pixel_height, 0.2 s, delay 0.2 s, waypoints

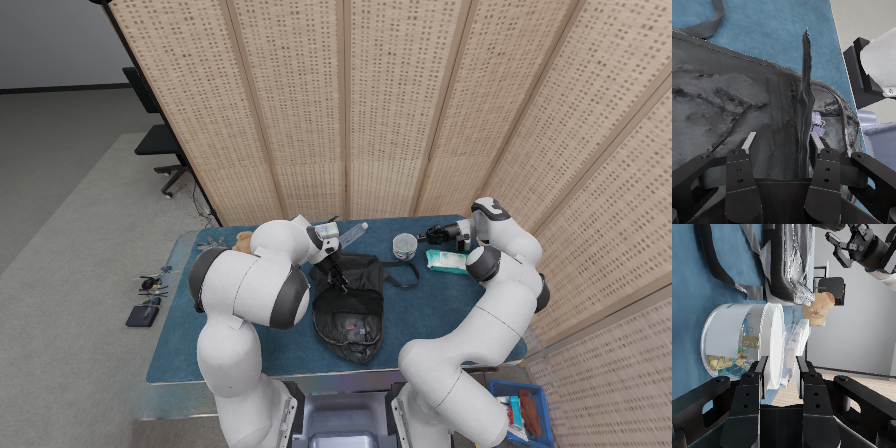R 357 991 733, -96 28 -3, -28 -96 -1, 24. L -4 955 488, 53 75 -38, -6 -42 -91, 44. Camera 1091, -3 77 64, 100 3 0

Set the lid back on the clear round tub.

R423238107500500489499 L343286136501500500501
